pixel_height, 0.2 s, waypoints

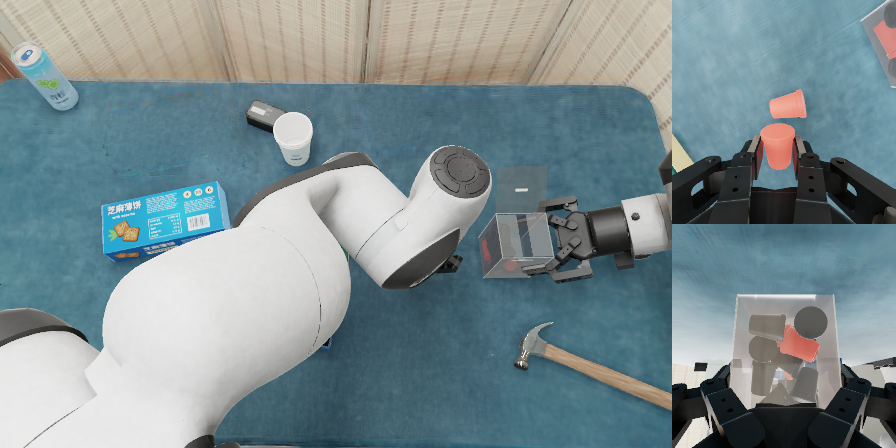R 323 803 287, -87 50 -1, 1 0 -100, 76. L 133 805 264, -1 100 2, 86 2 -52, 26. Camera 865, 0 93 38, 100 0 0

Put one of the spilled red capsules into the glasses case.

R524246062500500500460 L395261121497489499474
